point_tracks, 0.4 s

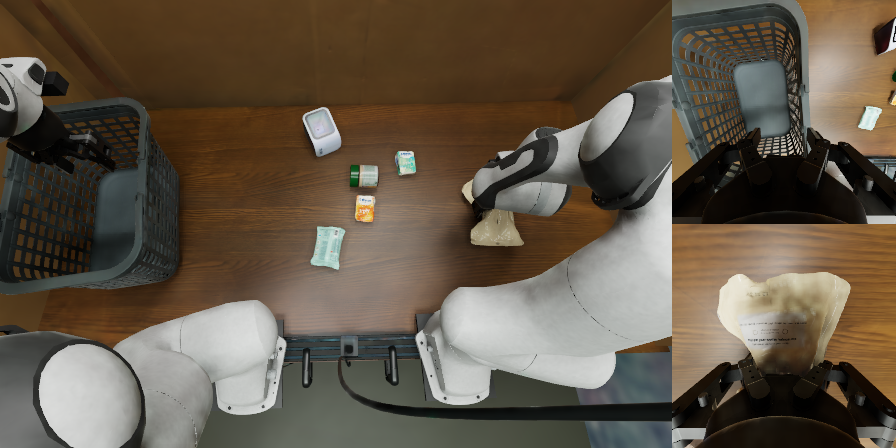R 456 -33 948, 5 44 90, 100 -6 -3, 71. L -478 -111 625, 0 34 94, 100 -4 1, 72. Camera 907, 0 -33 -94
0: (509.1, 191.1, 0.841)
1: (475.7, 213.7, 0.949)
2: (507.1, 211.9, 0.947)
10: (34.1, 128.0, 0.512)
11: (112.6, 165.6, 0.625)
12: (64.8, 167.4, 0.624)

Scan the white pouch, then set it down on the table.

0: (509.9, 190.4, 0.846)
1: (476.9, 213.2, 0.955)
2: (508.2, 211.4, 0.952)
10: (34.2, 128.1, 0.512)
11: (112.6, 165.7, 0.625)
12: (64.9, 167.5, 0.624)
